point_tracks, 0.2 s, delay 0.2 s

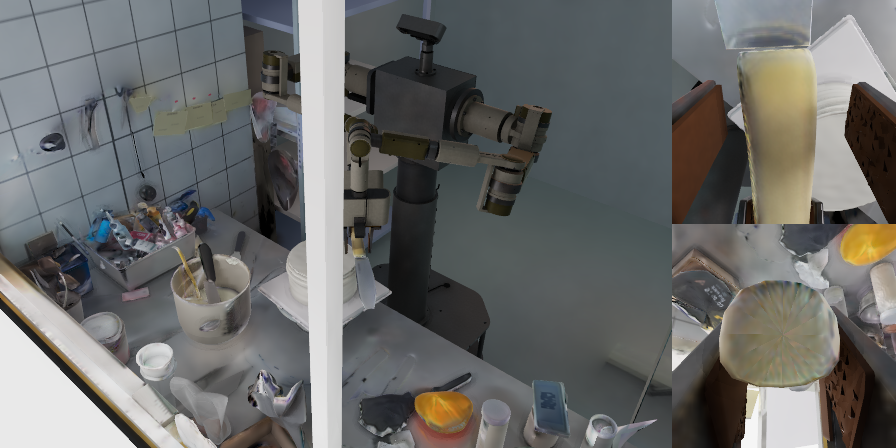R 56 23 1678, 2 99 -16, 100 -2 2, 29. L 57 59 1621, 0 80 61, -100 3 -3, 53. Camera 1366, 0 -83 -56
0: (355.6, 189.0, 1.697)
1: (347.7, 232.9, 1.677)
2: (365.9, 232.5, 1.679)
10: (358.8, 209.3, 1.549)
11: (343.7, 247.2, 1.620)
12: (371.9, 246.4, 1.623)

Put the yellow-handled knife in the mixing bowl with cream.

0: (355.3, 188.8, 1.696)
1: (352.6, 232.6, 1.676)
2: (360.0, 232.5, 1.677)
10: (359.1, 202.2, 1.530)
11: (344.2, 240.8, 1.601)
12: (372.2, 240.1, 1.603)
